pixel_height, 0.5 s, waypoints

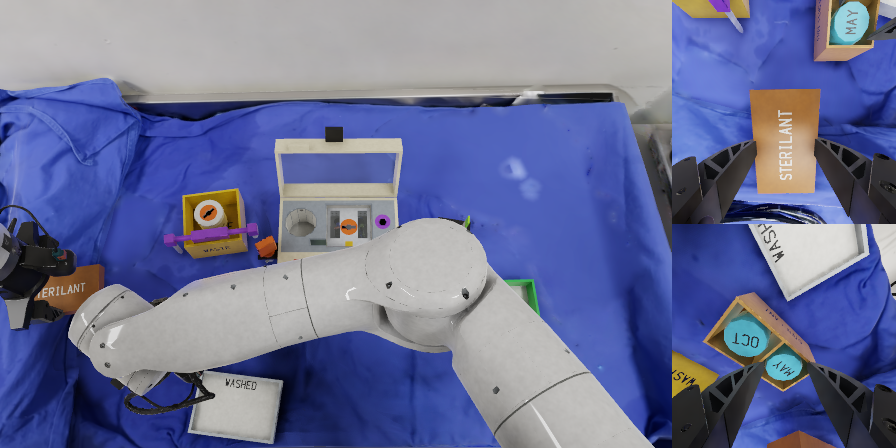R -268 759 120, -20 97 14, -59 -1 -81, 52. L -421 730 184, 0 100 0, 15 0 -99, 68. Camera 825, 0 93 37, 100 0 0

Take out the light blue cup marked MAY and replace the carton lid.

R163337053500501500499 L059292095500500500459
